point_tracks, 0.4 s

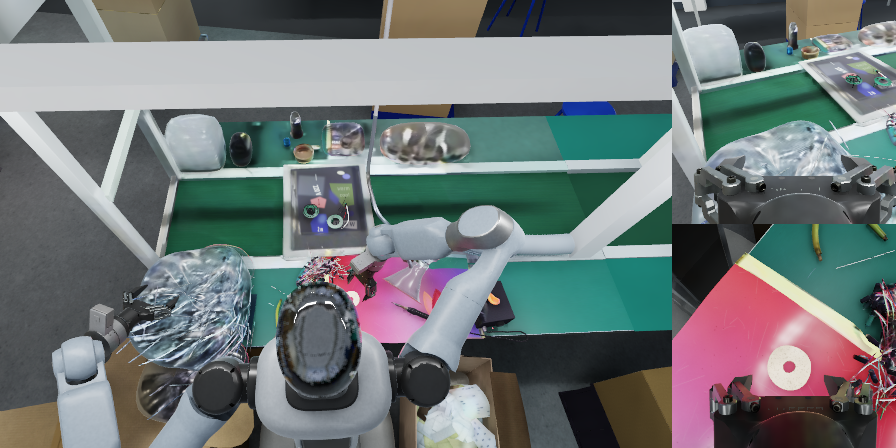R 70 236 1377, -23 63 74, -61 -68 39, 78. L -501 193 1150, 25 -36 90, 95 29 -15, 103. Camera 1352, 1 -50 -86
0: (365.9, 273.5, 1.288)
1: (365.2, 302.8, 1.357)
2: (347.3, 281.6, 1.396)
10: (134.2, 314.1, 1.043)
11: (182.4, 297.3, 1.141)
12: (145.1, 284.0, 1.160)

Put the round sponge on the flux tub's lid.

0: (364.9, 272.6, 1.291)
1: (364.2, 301.8, 1.361)
2: (346.2, 280.7, 1.399)
